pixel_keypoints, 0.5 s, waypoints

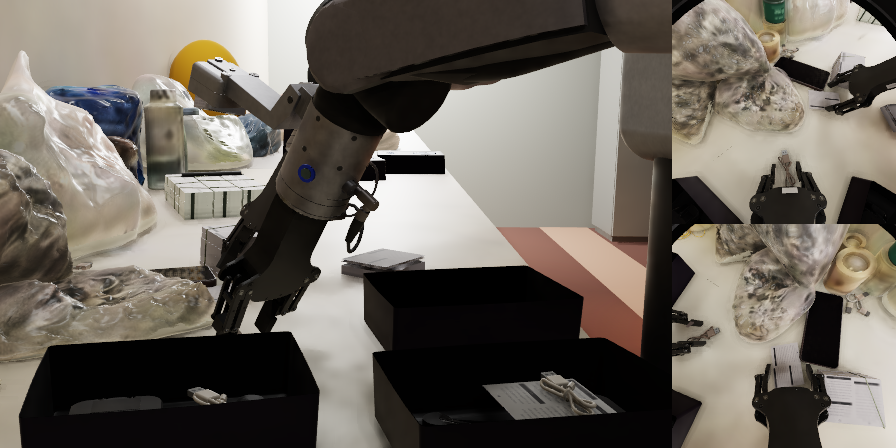R -103 46 876, -48 87 -11, -49 -16 86, 65. L -75 85 683, -39 77 51, 70 -12 71, 38. Camera 228, 0 -98 -18

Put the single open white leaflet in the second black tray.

R460439504423595503393568507 L463504506441653508384677504
